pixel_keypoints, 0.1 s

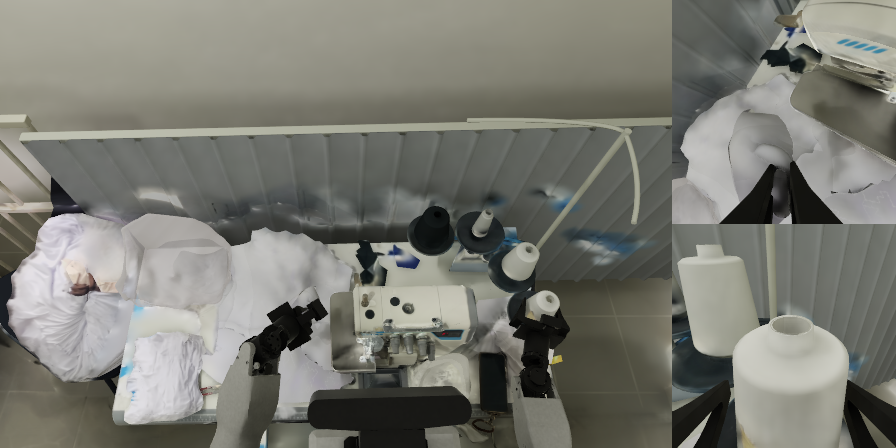R 530 215 1238, 33 -75 57, 94 28 -18, 82. L -75 218 1175, 38 -20 90, 55 84 -5, 11. Camera 1250, -1 -49 -87

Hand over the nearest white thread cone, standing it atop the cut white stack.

R699686501686617500720632502 L448655500478637496474623496
